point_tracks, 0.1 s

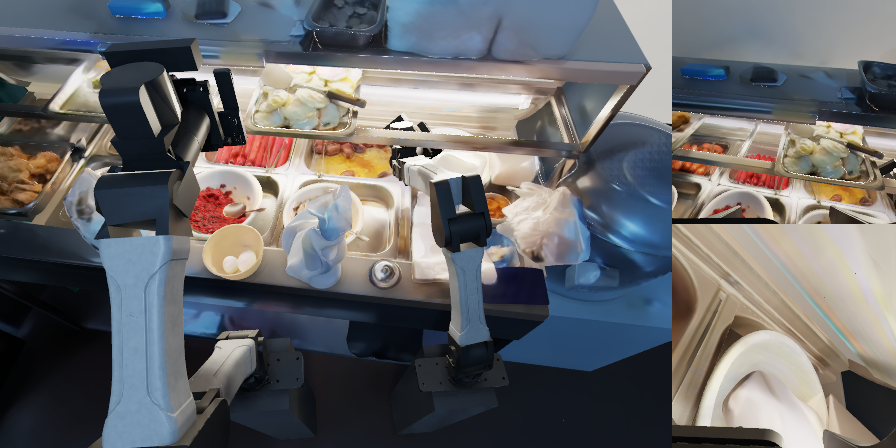R 285 -211 1081, 49 -46 74, 62 -40 -67, 71. L -189 -161 555, -3 -70 71, 100 -6 -1, 74. Camera 842, -2 -55 -83
0: (418.8, 166.9, 0.993)
1: (420.1, 160.6, 1.112)
2: (444.6, 144.4, 1.051)
10: (192.5, 163.9, 0.470)
11: (242.7, 115.9, 0.554)
12: (181.3, 119.9, 0.556)

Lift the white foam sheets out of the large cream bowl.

0: (418.4, 165.5, 0.992)
1: (419.6, 158.5, 1.111)
2: (444.4, 142.4, 1.048)
10: (192.5, 164.0, 0.470)
11: (242.7, 115.9, 0.554)
12: (181.3, 119.9, 0.556)
